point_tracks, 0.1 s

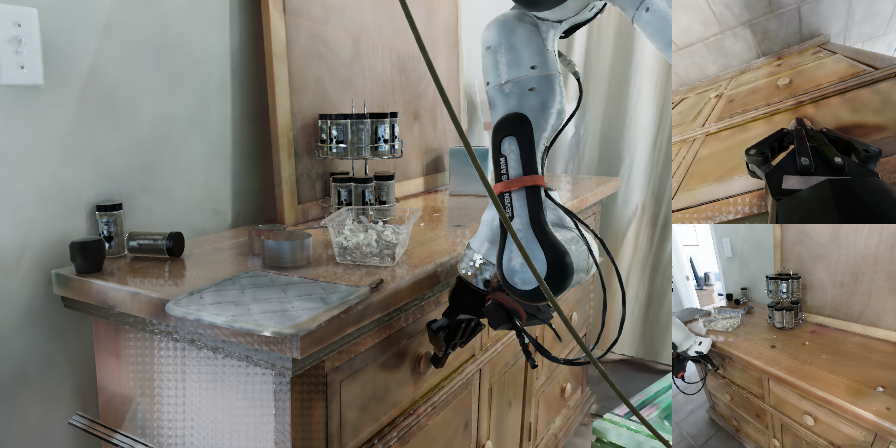R 176 231 1098, -34 85 39, -77 -1 -64, 1. Camera 547, 0 -98 -19
0: (468.9, 302.7, 1.051)
1: (443.1, 358.7, 1.105)
2: (435.0, 360.2, 1.091)

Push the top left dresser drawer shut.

0: (463.9, 304.8, 1.057)
1: (437.9, 359.7, 1.112)
2: (429.8, 360.9, 1.099)
